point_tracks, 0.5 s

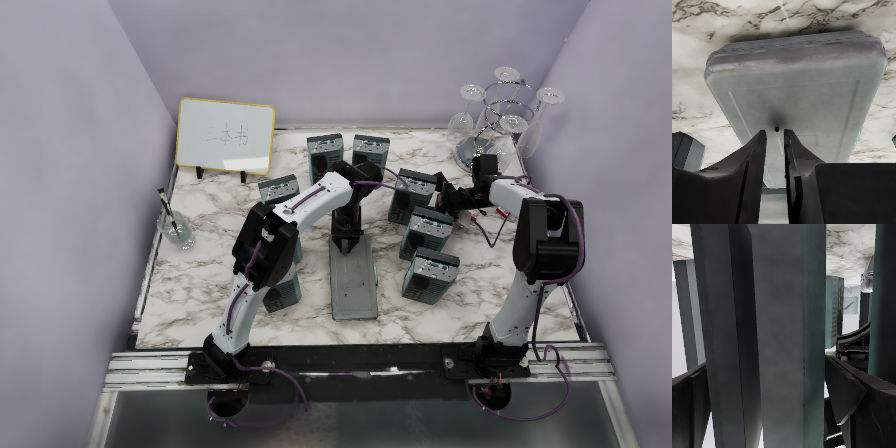R 222 -70 1010, -75 11 65, -30 82 -48, 86. L 24 60 977, 0 51 86, 100 4 -2, 17. Camera 940, 1 -50 -87
0: (459.9, 191.1, 0.932)
1: (420.9, 183.3, 1.036)
2: (413.4, 214.0, 0.985)
10: (346.4, 223.4, 0.874)
11: (352.1, 246.9, 0.977)
12: (338.1, 246.3, 0.977)

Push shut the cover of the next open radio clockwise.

0: (459.3, 192.2, 0.937)
1: (419.2, 190.2, 1.031)
2: (414.5, 209.5, 0.998)
10: (346.0, 223.0, 0.874)
11: (350.5, 246.4, 0.977)
12: (338.9, 246.0, 0.978)
